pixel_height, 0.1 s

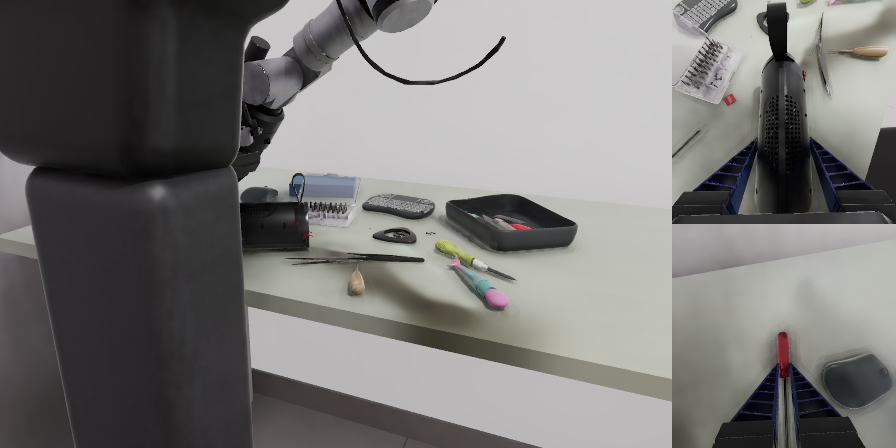R -235 270 968, -53 76 37, 57 0 82, 16. L -150 272 774, 61 79 6, 9 1 -100, 73. Camera 300, 0 32 95, 100 0 0

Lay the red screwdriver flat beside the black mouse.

R213199024500501500484 L242230028500500500460
